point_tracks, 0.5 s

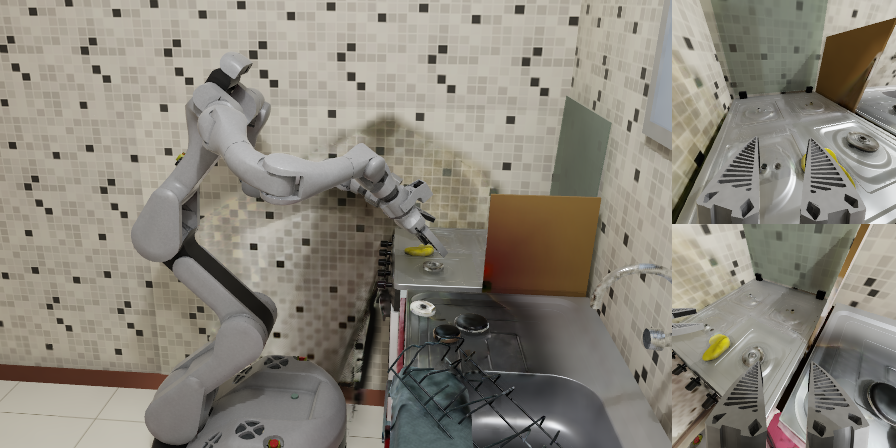R 288 66 1850, 58 62 53, 43 32 -84, 85. L 319 -3 2191, 84 50 -19, -38 32 -87, 84. Base. Camera 825, 0 -94 -34
0: (413.1, 221.4, 1.786)
1: (424.3, 240.5, 1.894)
2: (444.4, 253.1, 1.806)
10: (398.0, 206.0, 2.214)
11: (423.9, 228.0, 2.146)
12: (431.6, 218.4, 2.237)
base: (0.000, 0.000, 0.000)

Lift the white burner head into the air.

0: (416.6, 215.7, 1.752)
1: (427.6, 237.3, 1.858)
2: (447.6, 249.7, 1.767)
10: (398.0, 206.0, 2.214)
11: (423.8, 228.0, 2.146)
12: (431.6, 218.4, 2.237)
